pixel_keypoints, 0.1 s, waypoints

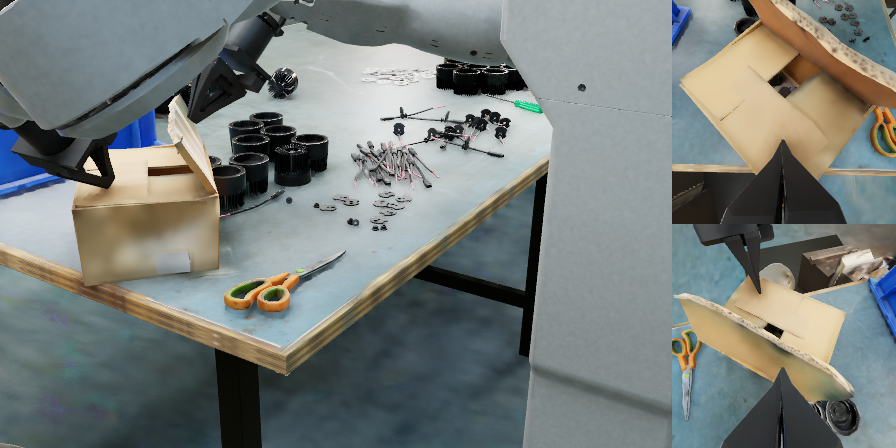R -180 -144 1038, -52 84 -12, -64 -30 71, 0. L -268 -54 933, 34 48 81, 85 21 -49, 0. Camera 426, 0 -92 -39

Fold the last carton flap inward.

R394248499349364500341360500 L208346500279440500267435500
